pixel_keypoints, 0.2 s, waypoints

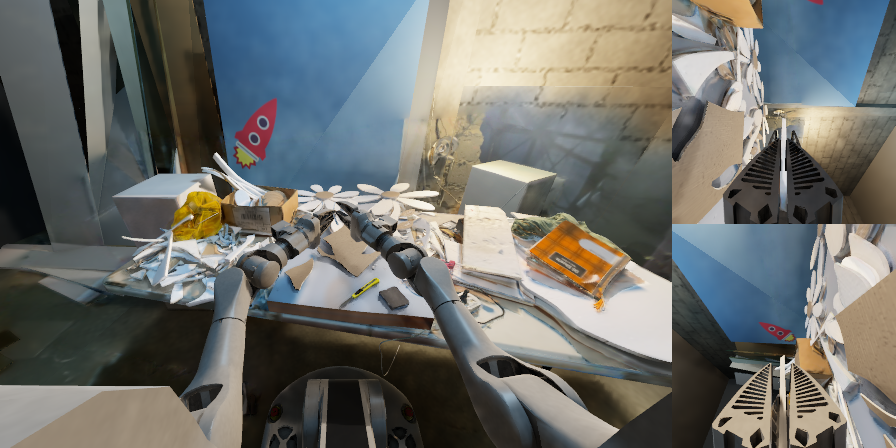R 13 -57 839, -52 -45 72, 0 85 53, 31. L -14 -35 806, 53 -43 73, 0 -86 -51, 8. Base. Camera 601, 0 -86 -51

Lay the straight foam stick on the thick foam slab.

R521498504502468506501482500 L475508500496481503496488497 B500500500
